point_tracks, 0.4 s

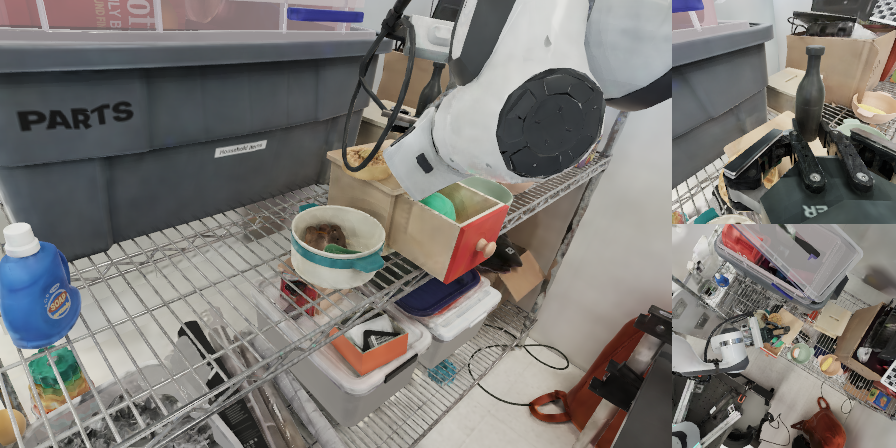R 128 -137 608, -4 -22 98, 99 14 7, 27. Camera 353, 10 -85 -51
0: (449.6, 128.3, 0.491)
1: (408.6, 126.1, 0.606)
2: (440.7, 131.3, 0.610)

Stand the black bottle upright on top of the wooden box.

0: (467.2, 138.9, 0.512)
1: (422.4, 134.3, 0.625)
2: (435.0, 135.2, 0.629)
